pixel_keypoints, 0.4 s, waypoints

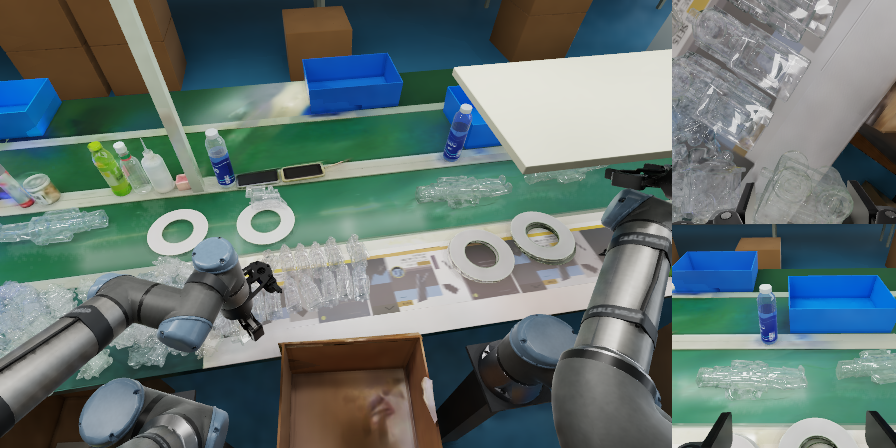R 623 -115 781, -13 -30 95, 99 -12 9, 88. L -219 253 894, 0 64 77, 71 54 -45, 65. Camera 960, 0 -63 -77

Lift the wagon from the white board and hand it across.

L409572506419609531414586508
